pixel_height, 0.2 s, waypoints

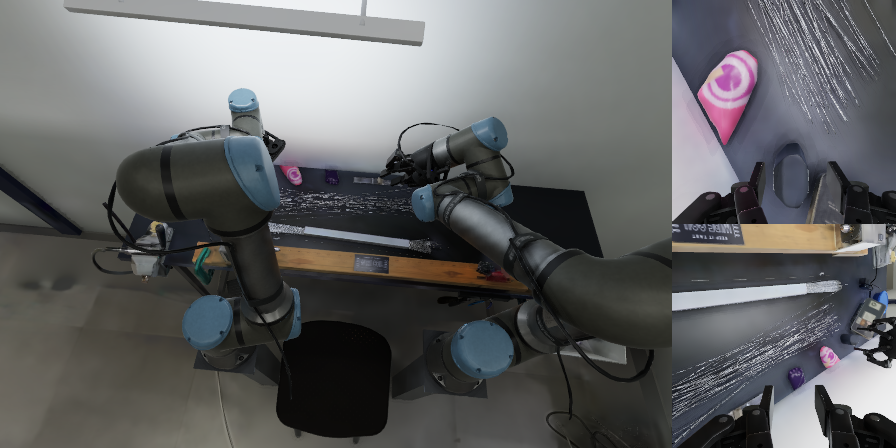R 162 819 604, -62 77 17, -74 -64 21, 39. L -230 966 732, 0 100 0, -48 1 -88, 58. Camera 1028, 1 87 49, 100 -2 0

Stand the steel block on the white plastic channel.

R389178209500500500499 L263173047500500500499
